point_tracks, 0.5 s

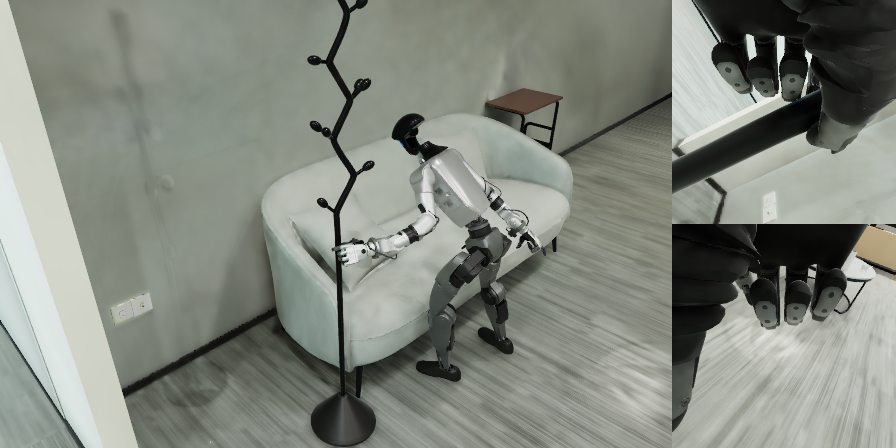R 821 124 2461, -11 81 58, -87 -36 34, 91, tips -27 -51 133, -35 -166 122, -3 -86 83, 11 -90 81, 23 -97 75. L -2 83 2026, -79 -27 55, -62 40 -68, 14, tips 6 88 130, 6 117 135, 8 90 84, 21 93 81, 32 98 73. Camera 1915, -3 -87 -49
0: (537.6, 230.5, 2.391)
1: (541.8, 258.0, 2.442)
2: (516.2, 248.2, 2.480)
3: (-0.027, -0.051, 0.133)
4: (-0.035, -0.166, 0.122)
5: (-0.003, -0.086, 0.083)
6: (0.011, -0.090, 0.081)
7: (0.023, -0.097, 0.075)
10: (363.2, 258.2, 1.959)
11: (332.4, 249.8, 2.014)
12: (338.3, 245.7, 2.037)
13: (0.006, 0.088, 0.130)
14: (0.006, 0.117, 0.135)
15: (0.008, 0.090, 0.084)
16: (0.021, 0.093, 0.081)
17: (0.032, 0.098, 0.073)

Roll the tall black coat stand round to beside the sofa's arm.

0: (537.6, 230.4, 2.391)
1: (541.8, 258.0, 2.442)
2: (516.2, 248.2, 2.480)
10: (370.0, 252.6, 1.980)
11: (340.1, 243.6, 2.037)
12: (343.5, 241.1, 2.051)
13: (0.006, 0.088, 0.131)
14: (0.006, 0.116, 0.135)
15: (0.009, 0.090, 0.084)
